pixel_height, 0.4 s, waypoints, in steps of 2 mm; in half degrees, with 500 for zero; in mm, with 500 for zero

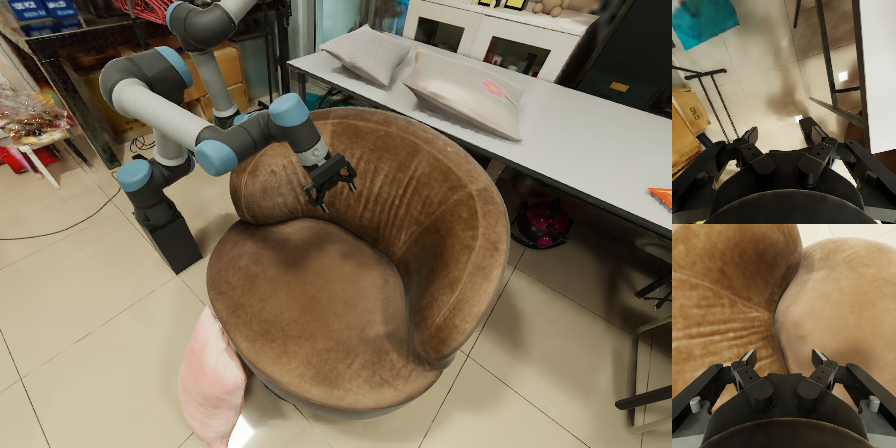R 44 556 589, 46 89 -3, -78 39 -50, 85. L -222 388 1577, -1 100 0, 54 1 -84, 85. Camera 1229, 5 74 67, 100 -6 0

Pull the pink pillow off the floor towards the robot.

R317255299507514540501
